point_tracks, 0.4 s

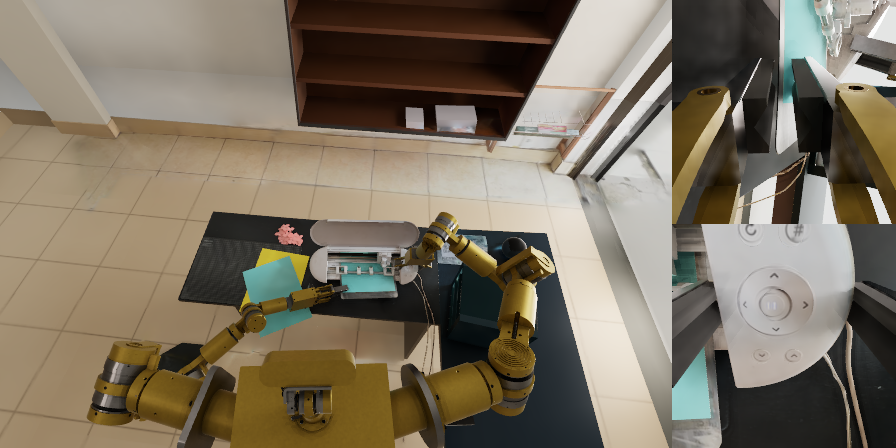R 295 174 1402, 1 32 95, 100 2 -2, 69. L 30 262 1385, 88 -12 45, 29 -63 -72, 10. Camera 1335, 0 -56 -83
0: (415.5, 260.6, 1.288)
1: (398.1, 267.0, 1.403)
2: (420.4, 267.6, 1.401)
10: (316.0, 296.3, 1.331)
11: (344.6, 288.0, 1.374)
12: (342.3, 291.7, 1.396)

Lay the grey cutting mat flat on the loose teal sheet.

0: (415.5, 260.6, 1.288)
1: (403.2, 267.1, 1.402)
2: (415.3, 267.4, 1.402)
10: (314.1, 309.0, 1.310)
11: (343.4, 300.7, 1.351)
12: (342.0, 303.0, 1.366)
